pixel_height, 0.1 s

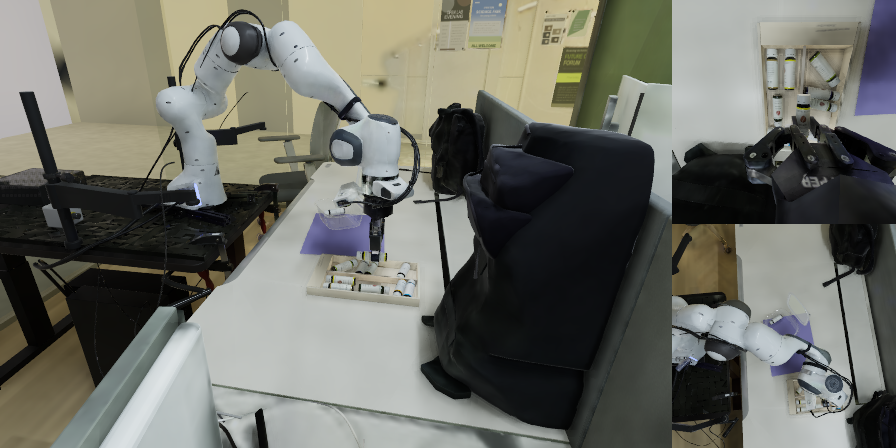R 102 481 882, -1 100 -4, 17 5 98, 22. Camera 570, 0 41 91, 100 0 0

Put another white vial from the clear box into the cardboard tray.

R383264075505501499478
